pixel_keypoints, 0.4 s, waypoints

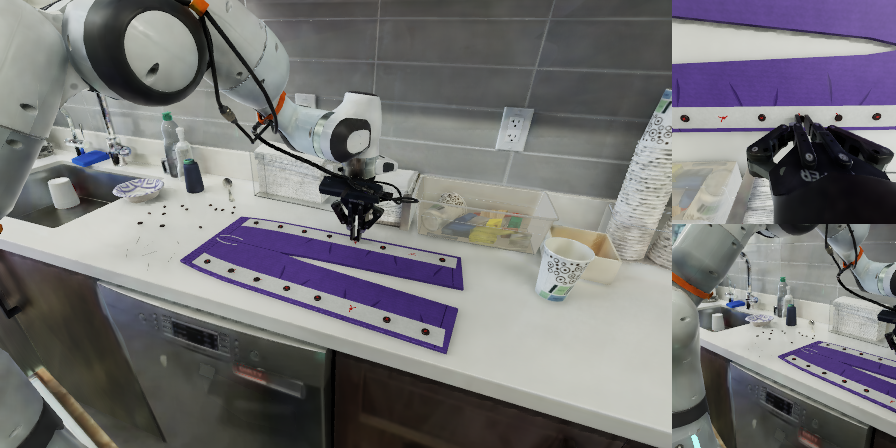R 51 29 881, -1 88 48, -93 -19 32, 13. Camera 481, 1 -87 -49

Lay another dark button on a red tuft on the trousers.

R522456504524520506516518501
